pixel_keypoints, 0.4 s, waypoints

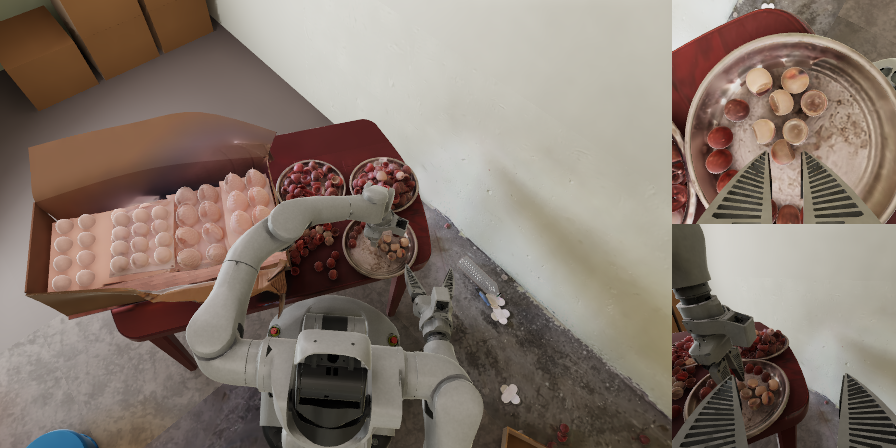R 276 138 1228, 8 -63 77, 100 9 -2, 119. L 145 57 1462, 7 39 92, -33 88 -35, 35. Camera 1328, 2 -50 -87

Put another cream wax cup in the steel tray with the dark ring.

L539497478534524481539509479
